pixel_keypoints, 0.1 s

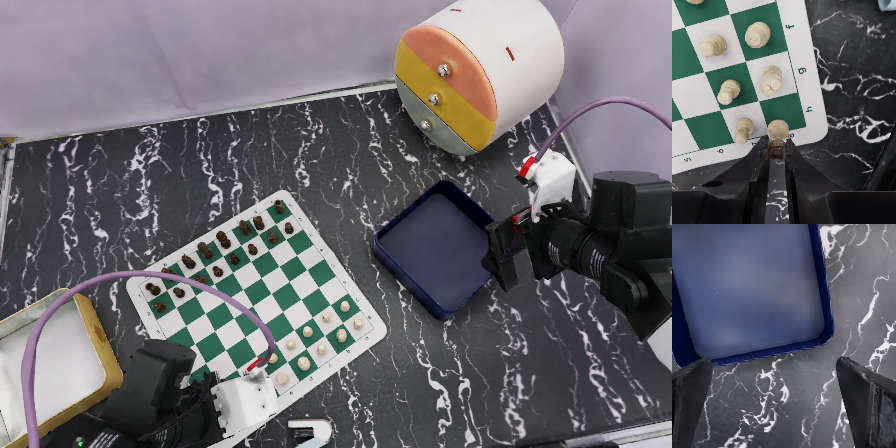R 258 29 640, -34 -24 91, 87 -46 20, 92. L -171 276 627, 40 23 89, 36 85 -38, 12. Camera 754, 0 -40 -92

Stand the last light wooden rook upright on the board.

R746571500645558500707502501 L317816509384803511380781504
